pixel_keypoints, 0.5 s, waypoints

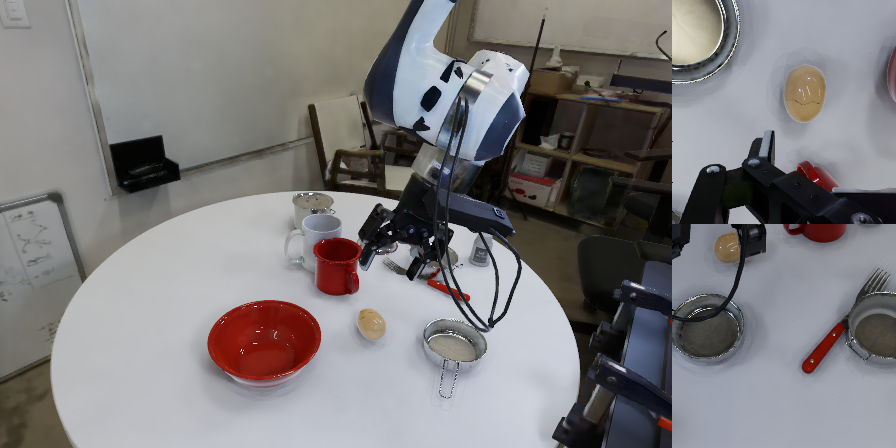R 79 79 662, -40 85 35, -87 -23 -44, 88. Camera 491, 4 -88 -47

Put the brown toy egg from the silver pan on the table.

R587475494578584489525566491
